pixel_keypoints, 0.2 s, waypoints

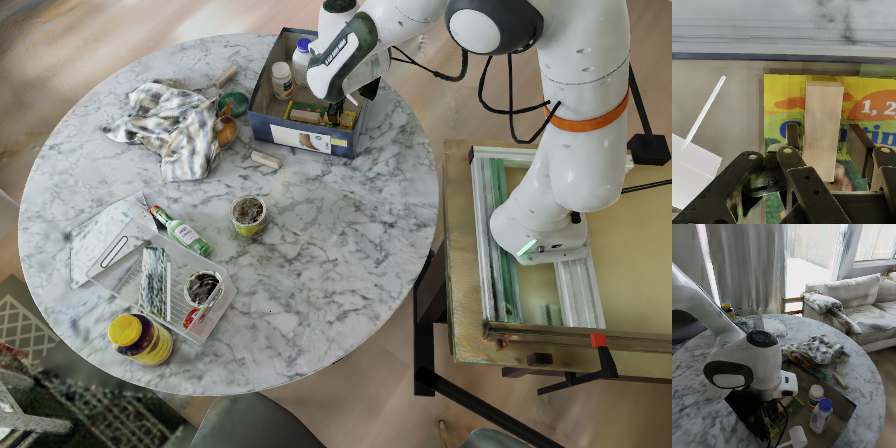R 5 -288 1215, 0 44 90, -22 87 -43, 41. Camera 992, 0 -45 -89

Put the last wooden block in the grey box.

R502289495504326494500350497
